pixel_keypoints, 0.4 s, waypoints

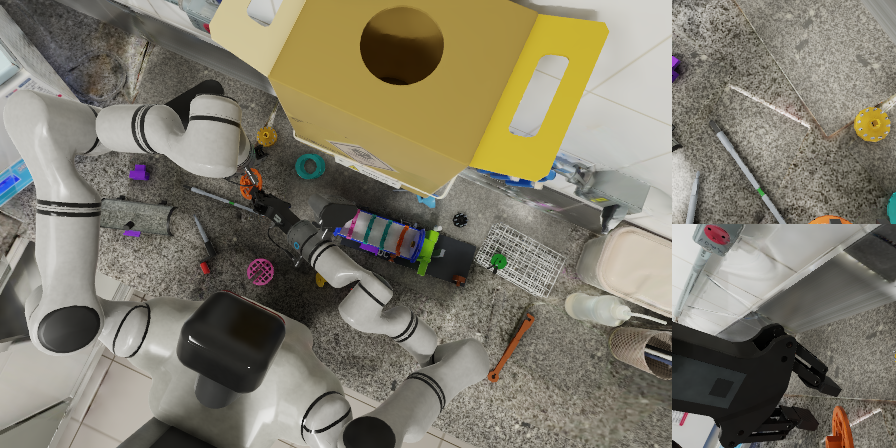R -163 -65 777, -66 -57 48, 57 2 82, 4. L -175 -117 760, -11 -3 99, 84 -54 7, 27. Camera 933, 0 -11 -99

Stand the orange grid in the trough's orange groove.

R462519451424476482432473470 L405401500424403500402424500
